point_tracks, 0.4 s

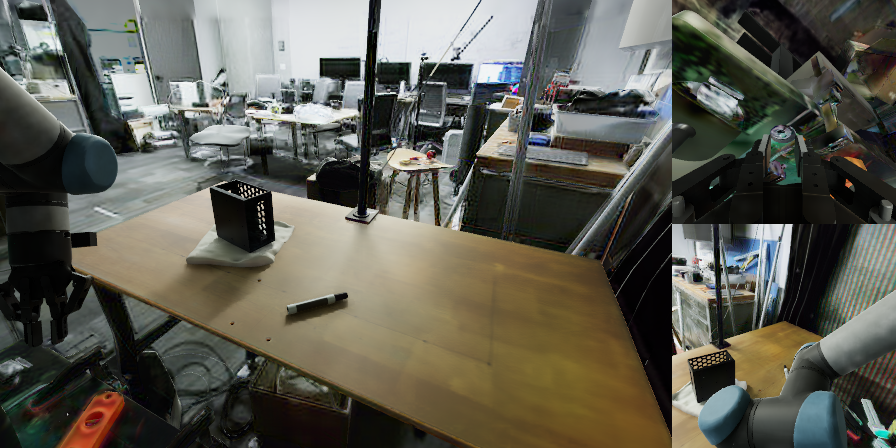R -452 169 520, 10 99 -5, 97 -9 21, 22. Camera 425, 1 -90 -44
0: (41.7, 255.4, 0.525)
1: (30.6, 334.2, 0.515)
2: (62.0, 329.9, 0.524)

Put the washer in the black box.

0: (86.3, 203.0, 0.556)
1: (85.8, 274.4, 0.562)
2: (97.9, 273.8, 0.562)
